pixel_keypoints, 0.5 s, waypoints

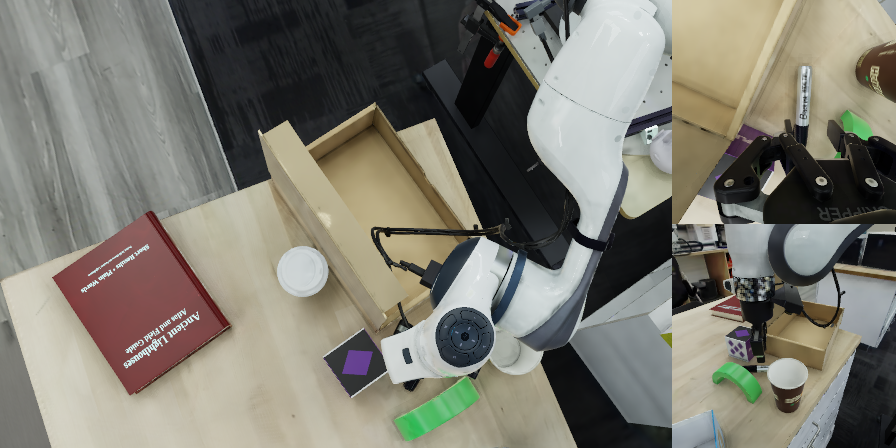R 153 205 1261, 0 20 98, 88 47 -10, 48. Camera 1350, 0 -20 -98

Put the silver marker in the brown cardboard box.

R599687544574679540607706541
